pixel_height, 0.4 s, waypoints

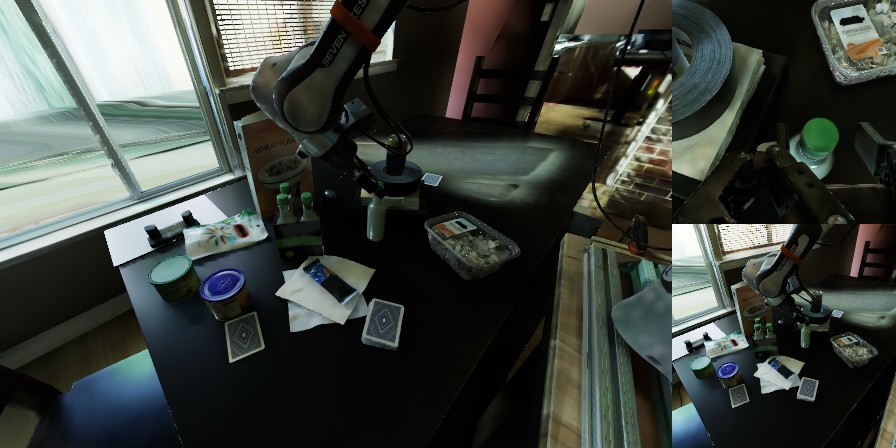R 90 309 561, 67 73 9, 14 -1 -99, 55. Camera 463, -2 59 81, 100 4 0

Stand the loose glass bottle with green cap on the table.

R378188153501499501500
